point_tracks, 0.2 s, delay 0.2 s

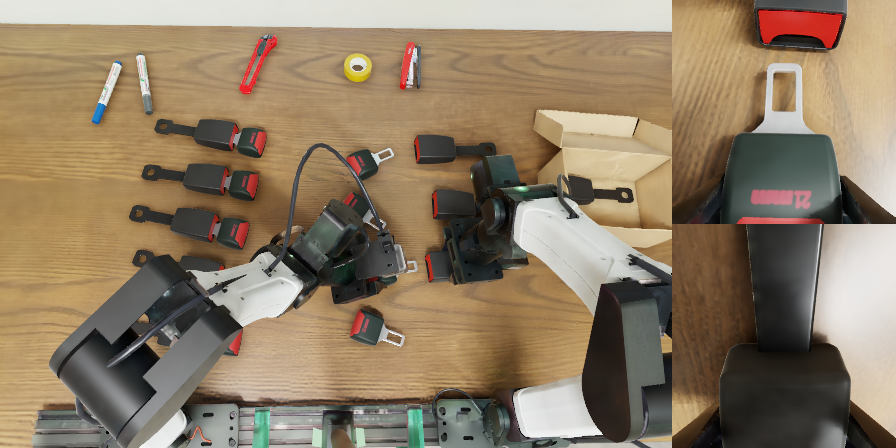R 198 70 795, -20 37 91, 14 93 -35, 49. L 70 82 791, 65 14 75, 17 93 -32, 51. Camera 788, 3 -33 -94
0: (486.7, 241.4, 0.686)
1: (447.3, 245.6, 0.807)
2: (456.3, 284.5, 0.783)
10: (330.3, 267.1, 0.701)
11: (380.9, 292.1, 0.780)
12: (372.8, 252.1, 0.802)

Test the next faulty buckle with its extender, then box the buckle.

0: (486.8, 241.7, 0.686)
1: (450.1, 257.6, 0.799)
2: (453.4, 272.1, 0.790)
10: (332.3, 267.6, 0.702)
11: (381.3, 282.2, 0.784)
12: (378.5, 265.7, 0.794)
